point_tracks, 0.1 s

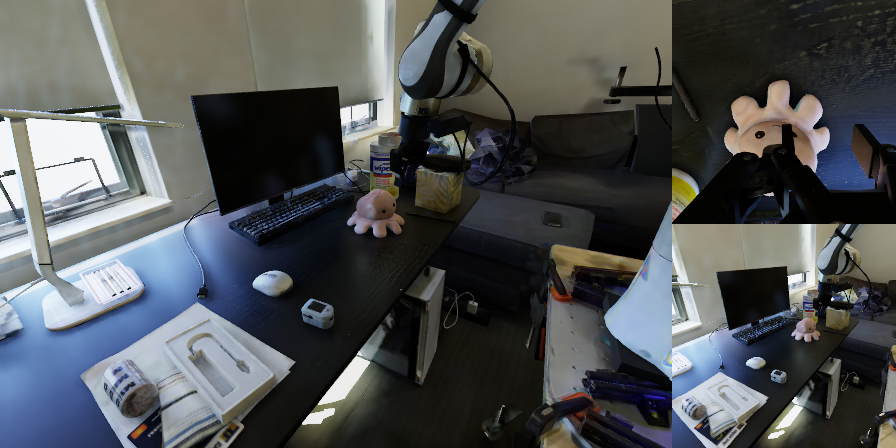R 177 -113 795, -6 84 53, -70 34 -63, 47. Camera 435, -5 -90 -44
0: (413.8, 133.7, 0.731)
1: (411.7, 177.0, 0.816)
2: (397.0, 183.6, 0.774)

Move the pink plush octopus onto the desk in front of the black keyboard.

0: (413.3, 141.5, 0.761)
1: (411.2, 182.1, 0.847)
2: (396.8, 188.9, 0.805)
